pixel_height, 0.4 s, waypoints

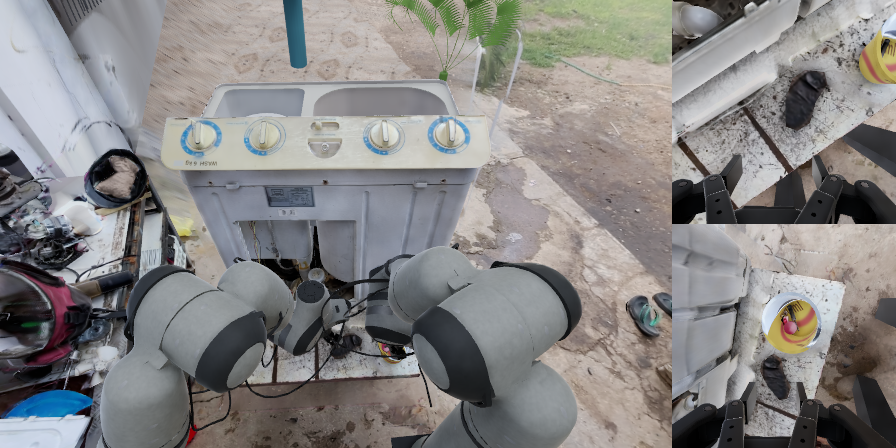R 131 1026 445, -18 94 28, 21 32 -92, 45. L -66 1082 467, 5 99 8, 84 0 -55, 75. Camera 1236, -2 74 67, 100 2 0

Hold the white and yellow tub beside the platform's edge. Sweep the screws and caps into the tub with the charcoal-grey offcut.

R386338209500500500499 L323339154500500500501
